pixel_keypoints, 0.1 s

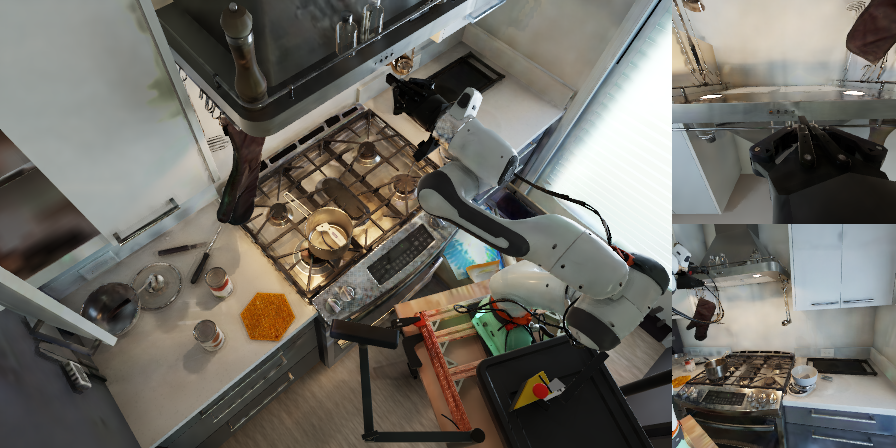R 129 -334 1030, -65 -67 37, -76 56 -33, 0. Camera 1517, 0 -49 -87

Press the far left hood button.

R591328499557281499551287499
